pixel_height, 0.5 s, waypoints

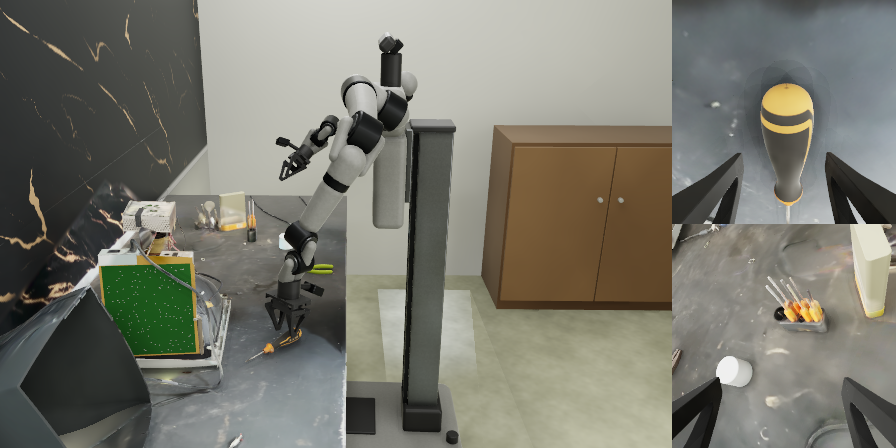R -184 641 2259, -59 60 -53, -36 40 85, 76. L -125 802 1427, -9 99 -10, 73 0 -68, 53. Base. Camera 842, 0 34 94, 100 0 0

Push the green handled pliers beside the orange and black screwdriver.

R285176201500500500499 L289308071501510496502 B500500500
